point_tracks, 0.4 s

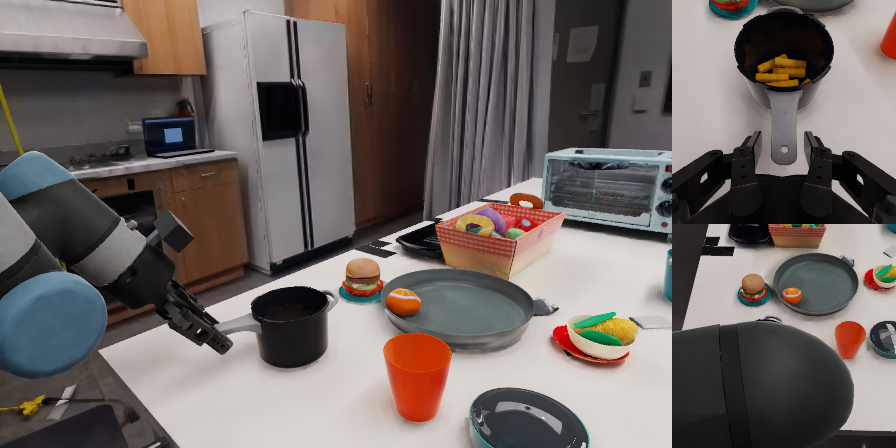R -166 150 566, 55 67 49, 49 21 -85, 42. Camera 356, -5 -96 -27
0: (146.4, 280.0, 0.508)
1: (209.3, 323.8, 0.593)
2: (220.2, 343.9, 0.540)

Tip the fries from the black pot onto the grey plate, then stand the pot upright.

0: (155.7, 277.4, 0.513)
1: (217.9, 323.5, 0.591)
2: (226.8, 338.5, 0.551)
